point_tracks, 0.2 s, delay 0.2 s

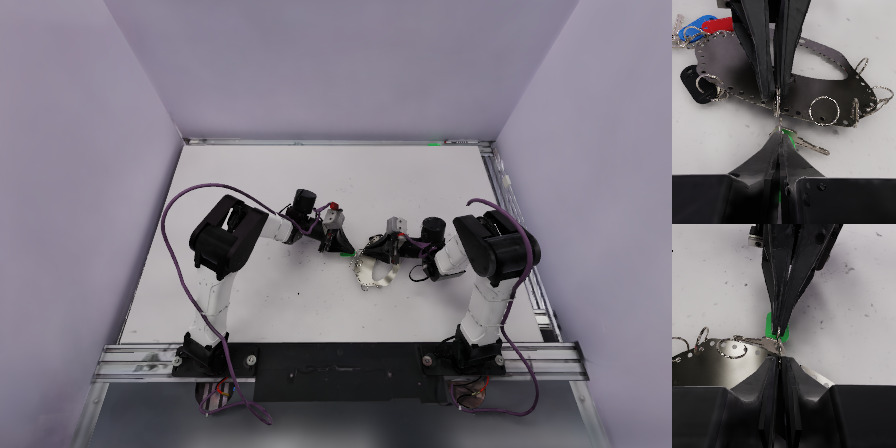R 93 77 903, -98 -5 19, 14 -86 49, 2. L 44 74 913, 94 34 2, -26 75 -61, 2. Camera 854, 0 -52 -86
0: (410.6, 253.5, 0.880)
1: (367.7, 254.1, 0.897)
2: (368.4, 247.2, 0.908)
10: (312.3, 235.5, 0.910)
11: (350.1, 252.2, 0.906)
12: (351.8, 246.2, 0.919)

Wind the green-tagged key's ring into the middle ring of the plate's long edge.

0: (411.2, 253.6, 0.880)
1: (368.4, 253.9, 0.898)
2: (369.0, 247.7, 0.907)
10: (310.0, 236.8, 0.916)
11: (348.0, 252.2, 0.909)
12: (349.6, 246.7, 0.921)
